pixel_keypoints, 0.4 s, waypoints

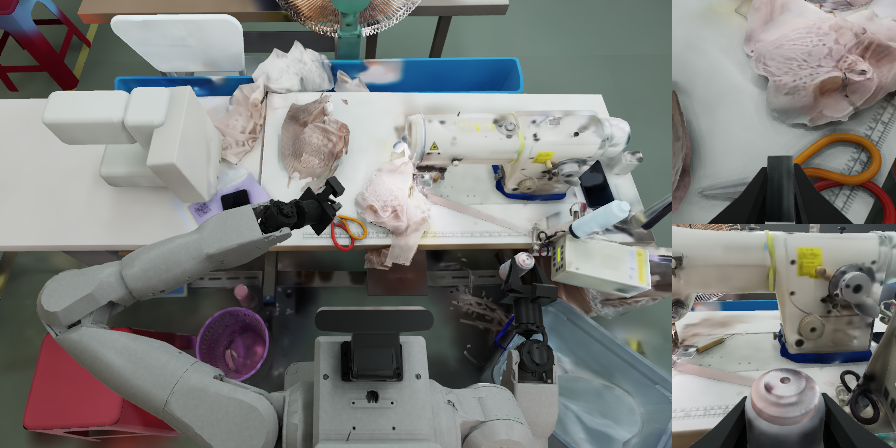R 435 92 931, 10 -91 40, 99 8 -6, 42. L -3 -45 1029, 58 -17 79, 58 77 -26, 16. Camera 1002, -1 -42 -91

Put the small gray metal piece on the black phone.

R691636501675557500696560501 L406495514442486518437477513
